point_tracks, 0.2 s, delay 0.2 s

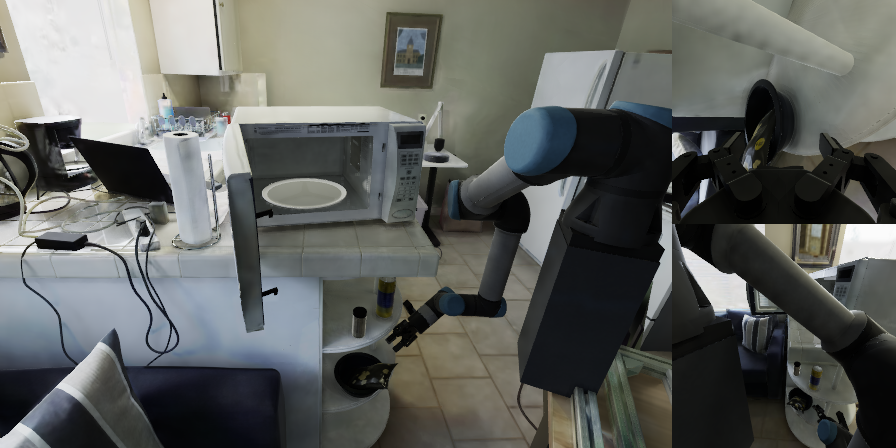R 207 451 1284, -78 63 -9, 40 59 70, 85. Camera 1028, 3 -91 -42
0: (416.3, 324.4, 1.295)
1: (387.7, 340.4, 1.247)
2: (395.7, 350.1, 1.321)

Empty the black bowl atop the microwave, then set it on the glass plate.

0: (415.5, 324.1, 1.293)
1: (387.5, 340.7, 1.242)
2: (395.3, 350.5, 1.316)
